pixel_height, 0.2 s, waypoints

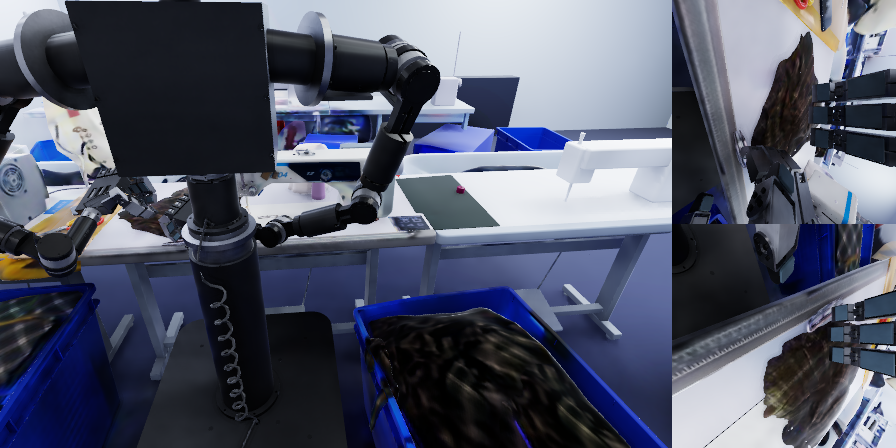R -446 617 944, -6 98 20, 50 21 -84, 85, tips -110 -52 139, -139 -147 132, -114 -168 136, -88 -186 128. L -559 501 989, 40 85 35, -52 -11 85, 48, tips -110 61 134, -113 118 134, -87 136 133, -66 157 126. Camera 621, 0 49 87, 100 0 0

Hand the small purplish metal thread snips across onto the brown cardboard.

R191248002500500499499i500500500m500500500r500500500 L152207120500500500499t500500500i500500500m500500500r500500500
